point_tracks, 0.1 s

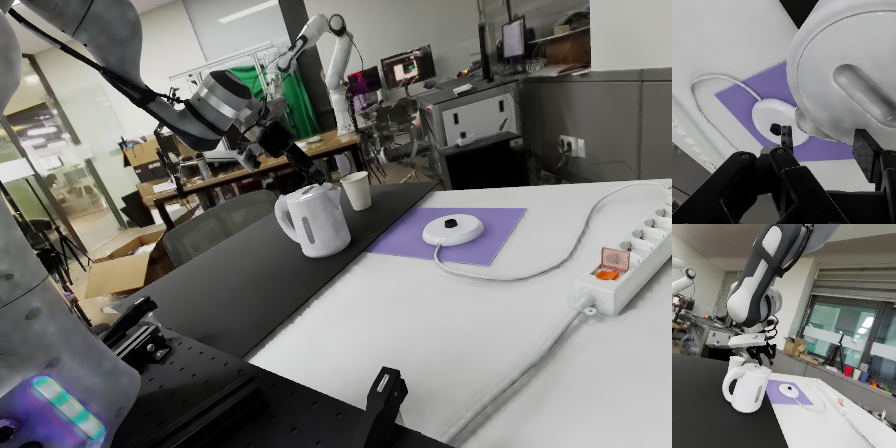R -38 -109 841, 75 67 -2, -3 6 100, 49. Camera 379, -28 -89 -35
0: (283.3, 146.2, 0.843)
1: (319.9, 176.2, 0.806)
2: (320.4, 181.5, 0.876)

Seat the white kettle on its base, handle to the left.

0: (275.5, 132.2, 0.838)
1: (305.6, 165.4, 0.784)
2: (312.6, 170.6, 0.883)
